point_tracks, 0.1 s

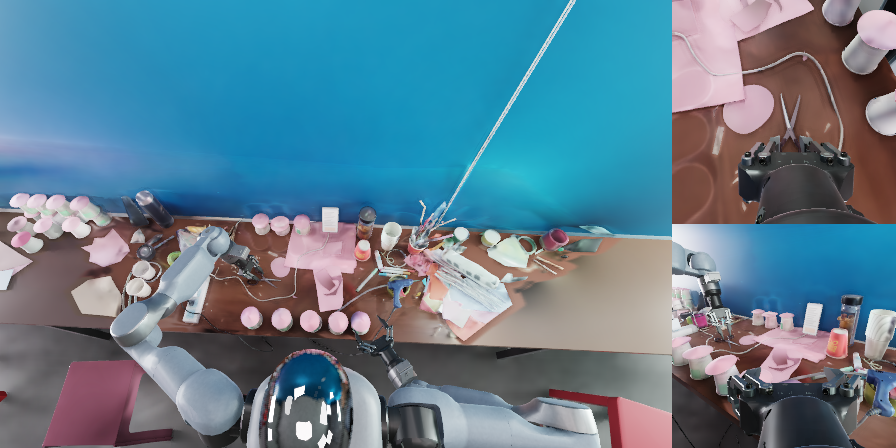R 104 351 1101, -47 -55 69, 87 -43 25, 94. L -319 221 1306, 35 55 76, -31 83 -46, 31. Camera 1277, 1 -48 -88
0: (384.7, 350.6, 1.018)
1: (351.6, 330.6, 1.087)
2: (378.7, 314.5, 1.115)
10: (244.1, 263.4, 1.215)
11: (257.9, 281.8, 1.294)
12: (262.9, 270.9, 1.317)

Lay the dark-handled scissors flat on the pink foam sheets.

0: (384.7, 350.6, 1.019)
1: (351.6, 330.7, 1.087)
2: (378.7, 314.5, 1.116)
10: (245.1, 264.4, 1.222)
11: (258.8, 282.6, 1.301)
12: (263.7, 271.9, 1.324)
